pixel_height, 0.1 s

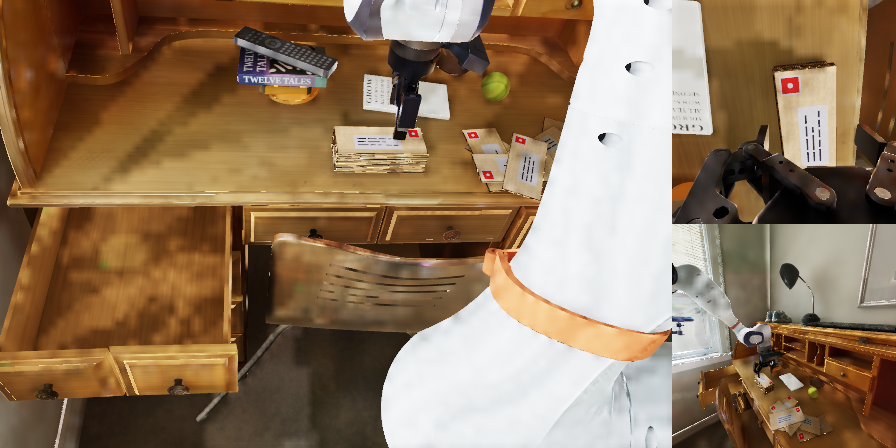R 177 624 767, 1 100 0, 0 0 -100, 88. Camera 713, 9 76 64, 99 -11 0

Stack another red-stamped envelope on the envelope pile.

R413118101500519501501
